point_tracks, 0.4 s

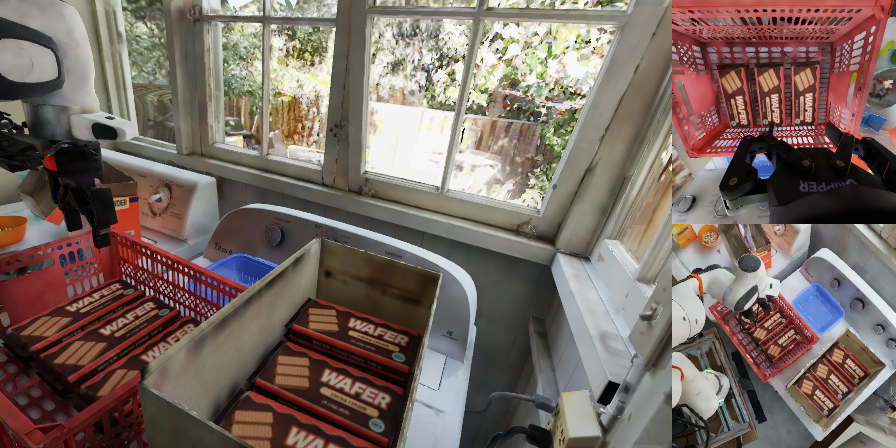R -418 25 557, -11 92 38, -85 -29 44, 88. Camera 482, 11 -92 -38
0: (75.4, 169.2, 0.511)
1: (106.2, 249.1, 0.533)
2: (72.9, 229.5, 0.581)

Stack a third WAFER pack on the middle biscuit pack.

0: (68.3, 194.6, 0.541)
1: (101.2, 268.1, 0.567)
2: (63.8, 250.0, 0.606)
